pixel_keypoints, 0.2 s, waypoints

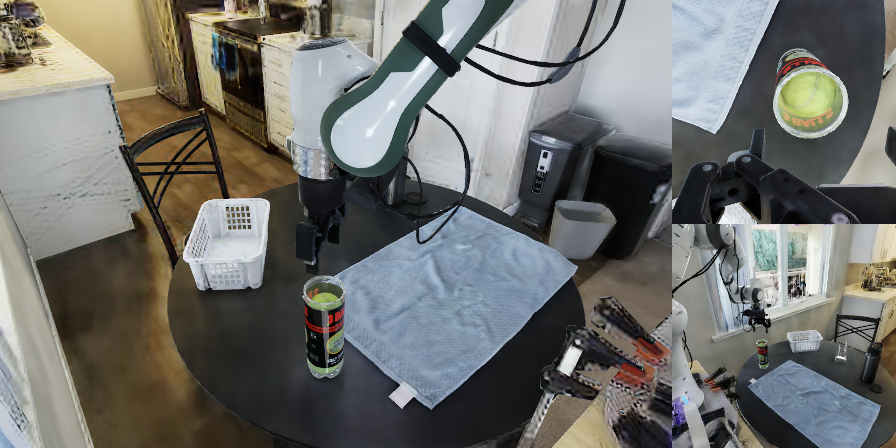R -22 57 741, -1 83 55, -37 51 -77, 88. Camera 744, 1 -84 -55

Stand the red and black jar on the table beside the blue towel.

R487458499499523499475578499
